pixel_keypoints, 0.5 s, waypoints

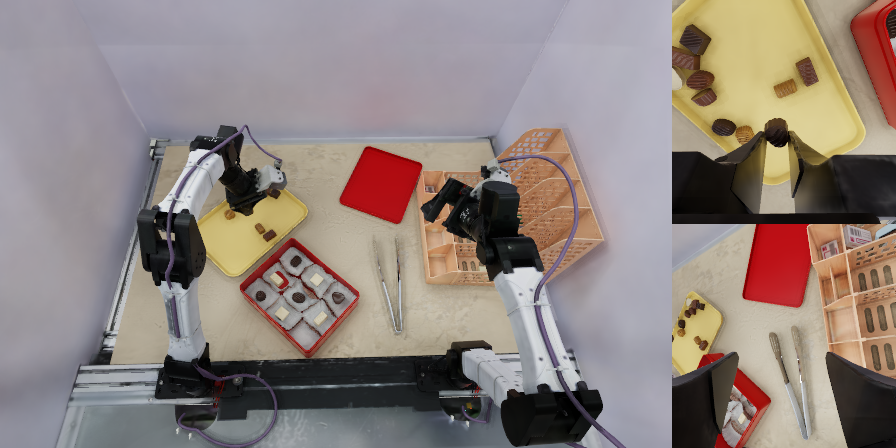R 243 -25 865, -15 -42 89, 89 35 31, 87. L -238 -44 1033, 33 42 85, 24 83 -51, 23. Camera 979, 2 -51 -86

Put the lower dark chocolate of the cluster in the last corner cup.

R630519500 L422540362444568388438557380
